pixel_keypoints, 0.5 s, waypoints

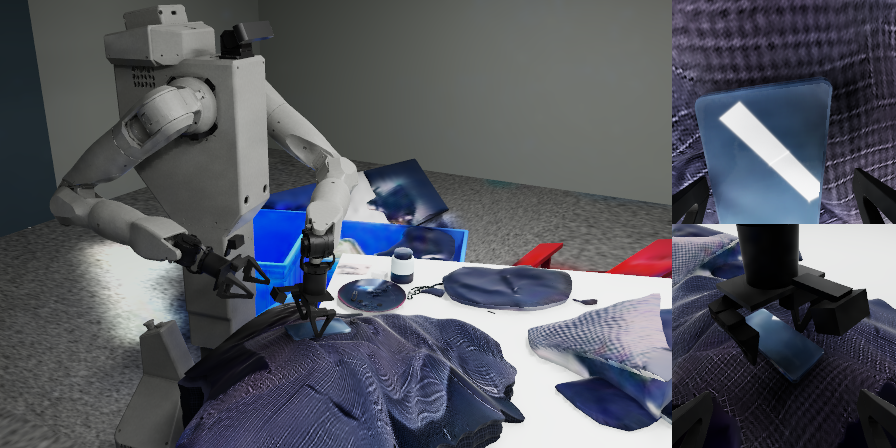R -194 156 1574, 89 42 -20, -34 31 -89, 89. L -60 245 1564, -8 95 32, -38 -32 87, 89. Camera 994, 0 -94 -34

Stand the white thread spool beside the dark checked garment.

R381563500432581500412608500 L490541537479596534499621532
